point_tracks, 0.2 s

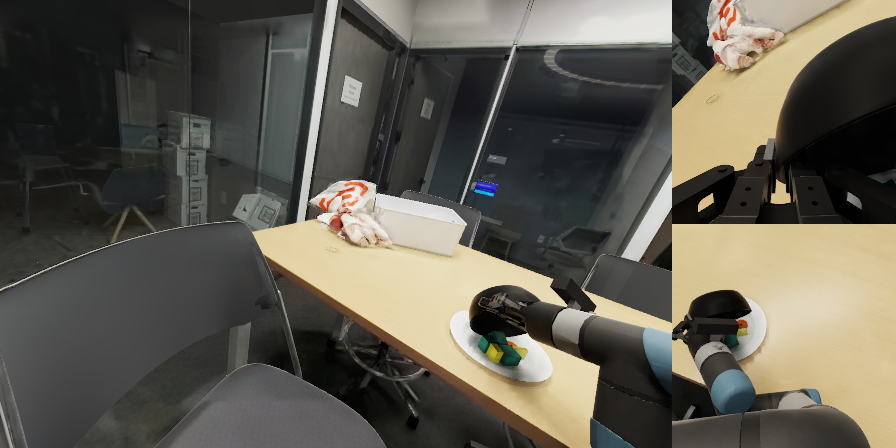R 349 184 617, -32 1 95, 74 62 25, 6. Camera 442, 18 -93 -33
0: (544.9, 322.7, 0.503)
1: (485.9, 301.9, 0.614)
2: (492.9, 308.2, 0.620)

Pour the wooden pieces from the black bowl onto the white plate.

0: (547.2, 337.8, 0.495)
1: (489.7, 306.6, 0.605)
2: (494.7, 311.0, 0.611)
